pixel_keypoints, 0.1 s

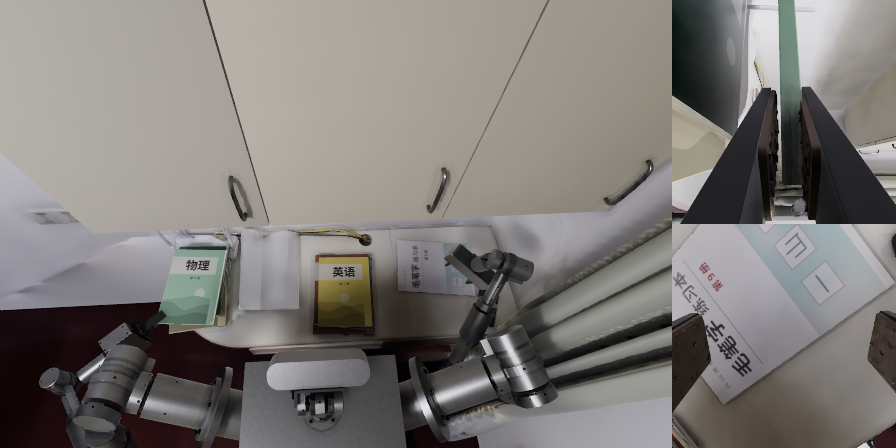R 410 158 1232, 1 23 97, 74 65 -17, 78. L -557 296 1180, 72 -59 37, 2 -51 -86, 8. Camera 1296, 1 -51 -86

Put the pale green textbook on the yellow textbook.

R635563499612557498633584500 L298677473333637475336639468
